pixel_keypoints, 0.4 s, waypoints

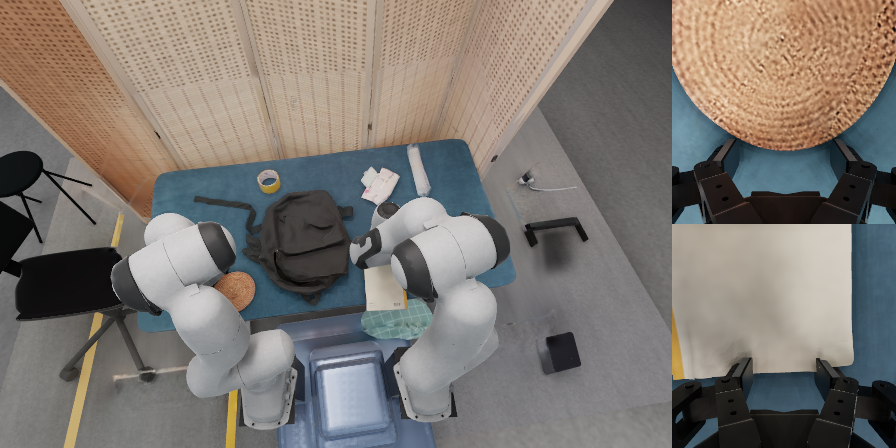R 158 117 1297, 1 48 88, -100 -4 3, 50. L -441 206 1282, 4 48 88, -57 73 -38, 71. Camera 1225, -2 -48 -88

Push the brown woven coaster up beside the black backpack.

R547538496553559495534558496 L385581481386614481405580485
